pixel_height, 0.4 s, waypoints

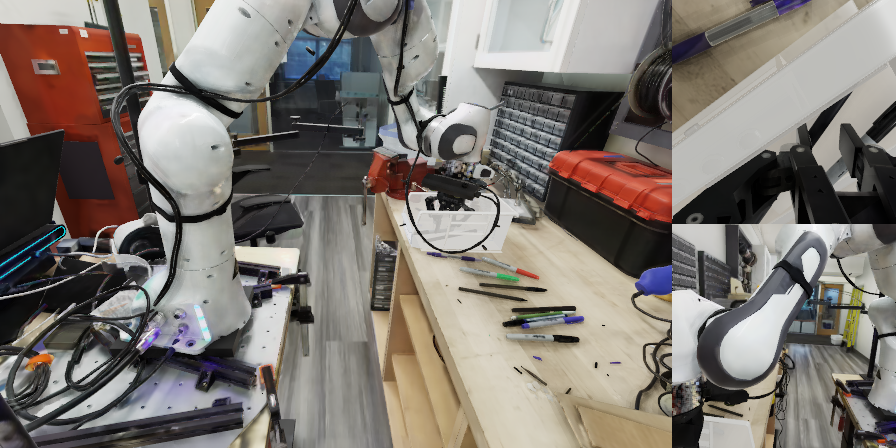R 319 436 830, -6 100 1, -80 -5 60, 28. Camera 469, 1 45 89, 100 -2 0

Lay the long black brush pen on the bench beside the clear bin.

R426236029459511527499
